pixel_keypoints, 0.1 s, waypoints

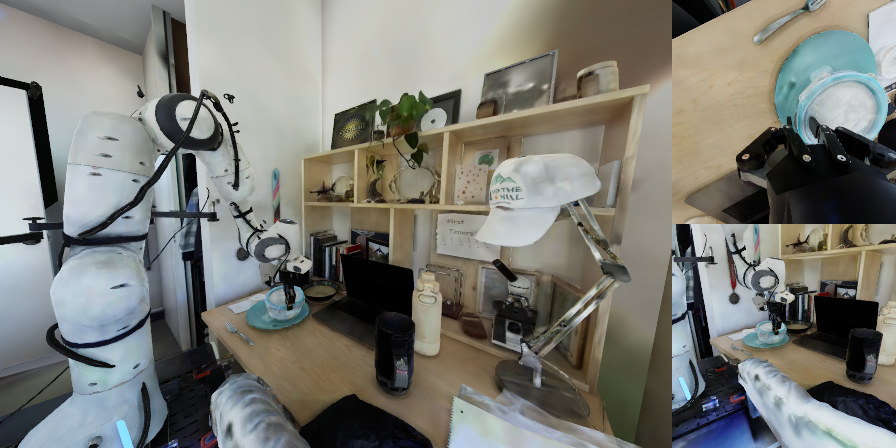R -187 318 838, -6 96 28, -39 -28 88, 36. Camera 505, 0 -99 -12

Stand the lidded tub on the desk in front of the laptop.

R452579500454622519452617481
